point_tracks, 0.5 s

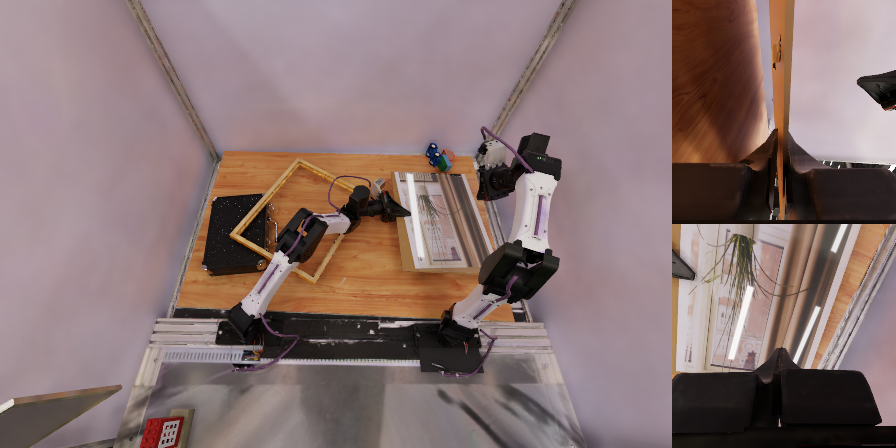R 436 -87 881, -17 -3 98, 95 -28 16, 0. L 253 -38 1037, 99 -10 12, 5 -49 -87, 5. Camera 959, -2 -51 -86
0: (510.0, 192.0, 0.763)
1: (477.0, 196.0, 0.879)
2: (482.7, 194.3, 0.882)
10: (374.2, 216.5, 1.023)
11: (407.9, 211.3, 1.026)
12: (406.0, 215.1, 1.048)

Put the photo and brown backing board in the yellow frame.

0: (510.0, 192.0, 0.763)
1: (477.0, 196.0, 0.879)
2: (482.7, 194.2, 0.882)
10: (373.9, 219.4, 1.037)
11: (407.6, 214.6, 1.038)
12: (404.2, 220.8, 1.072)
